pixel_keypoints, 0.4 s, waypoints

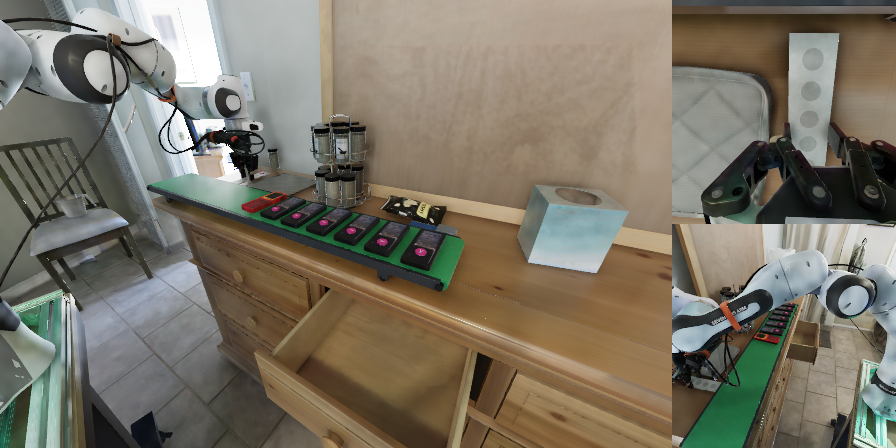R -350 -187 1037, 3 89 45, -83 -23 50, 44. Camera 335, -4 -88 -47

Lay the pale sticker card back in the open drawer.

R403353455412404468408403450
